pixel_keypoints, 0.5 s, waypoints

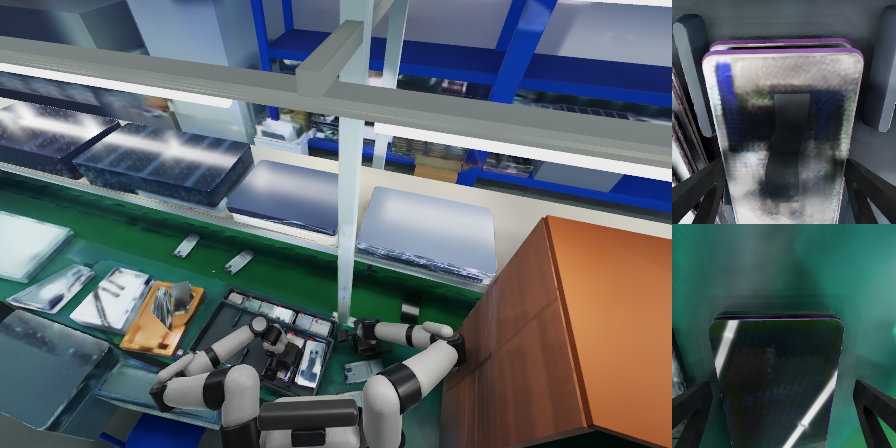R 113 482 1223, -1 64 77, -13 -76 64, 89. L -193 513 1143, 0 67 75, -93 -28 25, 75. Camera 1264, 0 -67 -74

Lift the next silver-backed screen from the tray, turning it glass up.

R534659502533688510530663491 L446681486441692486460704489
